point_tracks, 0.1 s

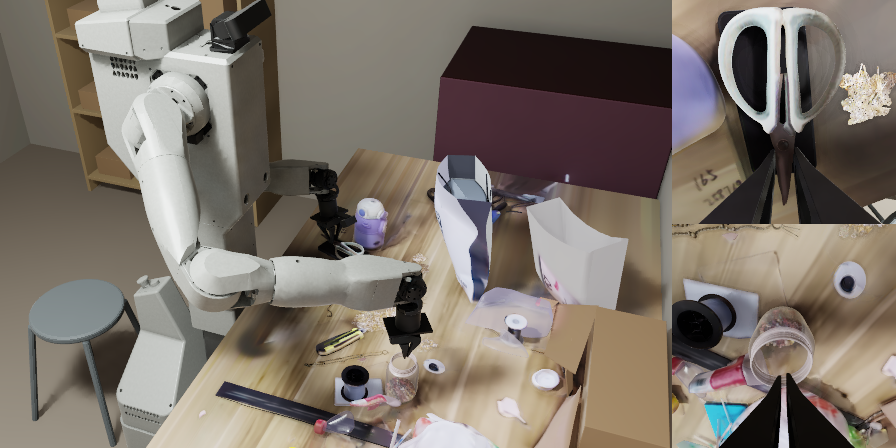R 165 304 1685, 0 83 56, 98 -10 14, 5. L -10 47 2240, 12 89 45, -74 38 -56, 17. Camera 1347, 0 -83 -56
0: (408.4, 314.1, 1.618)
1: (400.6, 353.2, 1.683)
2: (410.7, 351.9, 1.687)
10: (327.9, 204.6, 2.186)
11: (328.5, 241.1, 2.230)
12: (337.1, 236.5, 2.250)

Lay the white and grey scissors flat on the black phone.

0: (408.3, 314.1, 1.618)
1: (400.7, 353.2, 1.683)
2: (410.7, 351.9, 1.687)
10: (327.2, 206.2, 2.192)
11: (329.8, 241.7, 2.239)
12: (334.6, 239.1, 2.251)
